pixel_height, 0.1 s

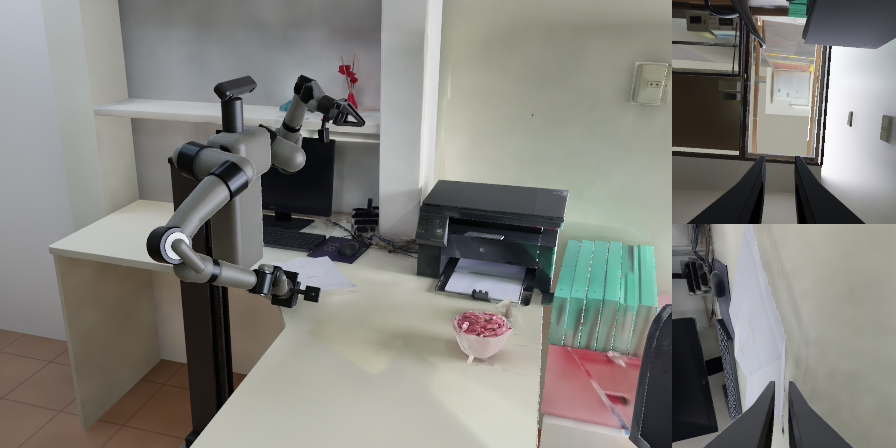R -115 846 1747, 35 46 82, -19 89 -42, 8. L 72 386 1933, 86 38 -34, 35 5 94, 18. Camera 884, 0 34 94, 100 0 0

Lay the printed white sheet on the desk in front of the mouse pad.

R297290037500500500517 L360123498500500500499
